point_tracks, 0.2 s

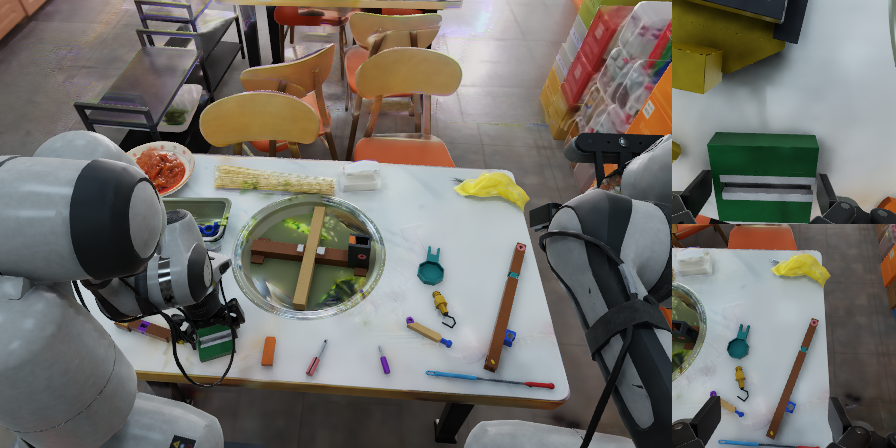R 370 5 707, 4 19 98, 100 4 -5, 89. L -272 269 999, 8 80 60, 96 -23 18, 89. Camera 952, 0 -63 -78
0: (607.6, 211.4, 0.590)
1: (530.9, 226.0, 0.710)
2: (600.3, 228.8, 0.705)
10: (202.7, 305.9, 0.927)
11: (240.2, 335.7, 1.008)
12: (192.0, 348.9, 0.989)

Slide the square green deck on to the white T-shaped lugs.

10: (202.7, 305.9, 0.927)
11: (231.6, 338.0, 1.005)
12: (200.9, 346.5, 0.992)
